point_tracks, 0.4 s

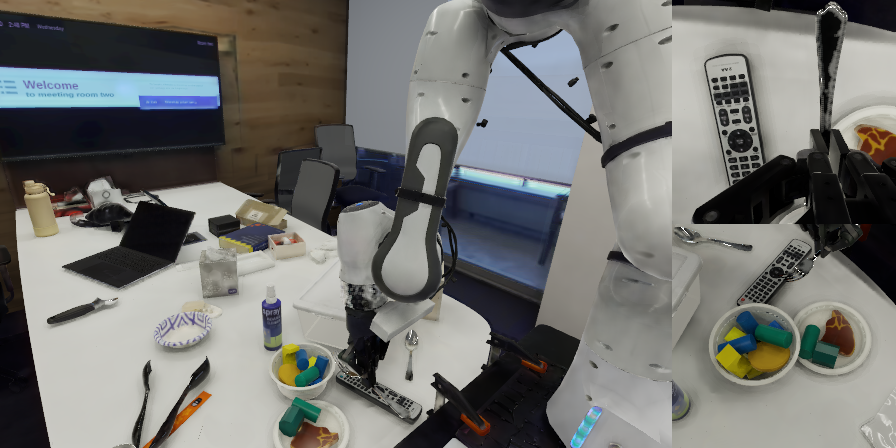R 63 302 698, 7 97 23, -72 21 -66, 8. Camera 648, 2 -94 -34
0: (365.5, 323.5, 0.670)
1: (373.4, 375.9, 0.707)
2: (363.7, 383.1, 0.688)

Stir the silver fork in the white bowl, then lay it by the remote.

0: (369.9, 318.9, 0.664)
1: (377.4, 373.2, 0.697)
2: (370.7, 378.4, 0.684)
